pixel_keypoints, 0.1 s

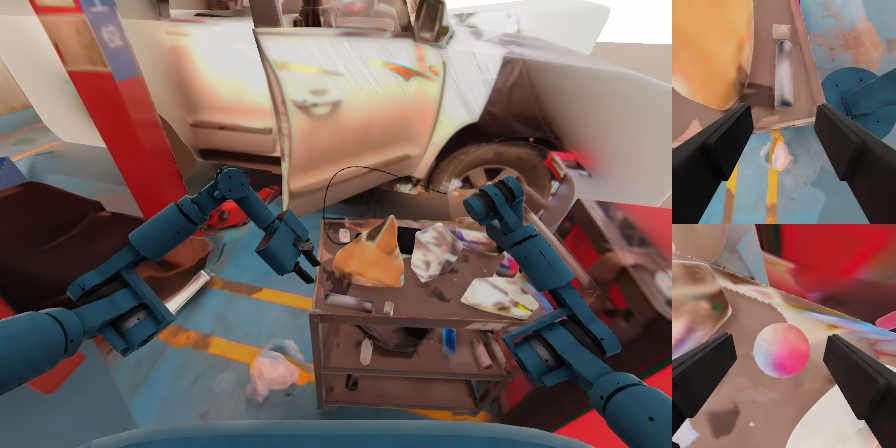R 499 98 779, 45 58 68, 32 61 -73, 69. L -63 121 710, 54 72 43, -22 62 -75, 50. Base. Camera 1398, 1 -77 -63

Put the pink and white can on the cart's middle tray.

R671528526660543526686579520 L447522500472583504479557496 B500500500
